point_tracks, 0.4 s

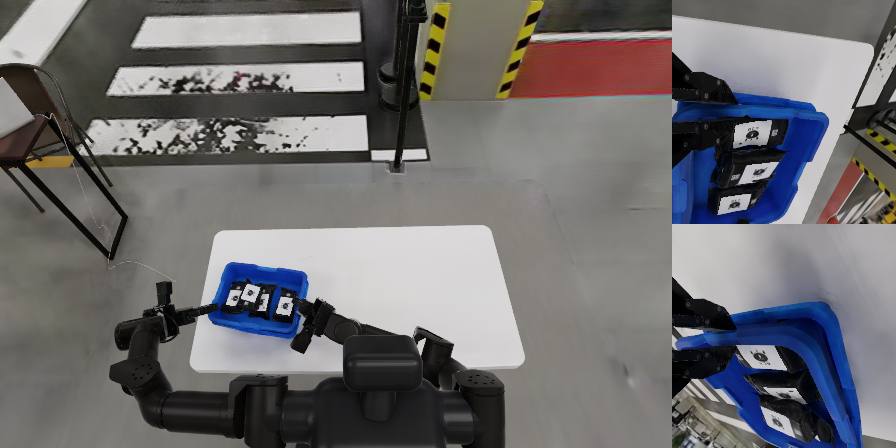R -133 277 1445, -38 -6 92, -81 -46 -36, 18. L -441 299 1447, 51 -5 86, 83 -21 -51, 18. Camera 1451, -3 -57 -82
0: (309.8, 309.7, 1.335)
1: (303.4, 303.3, 1.452)
2: (294.5, 299.1, 1.438)
10: (185.4, 315.6, 1.344)
11: (216.8, 306.7, 1.437)
12: (209.7, 307.8, 1.457)

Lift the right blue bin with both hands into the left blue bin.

0: (310.0, 311.3, 1.342)
1: (306.5, 306.4, 1.464)
2: (291.9, 299.7, 1.441)
10: (186.4, 315.8, 1.349)
11: (220.0, 306.5, 1.435)
12: (208.3, 308.2, 1.467)
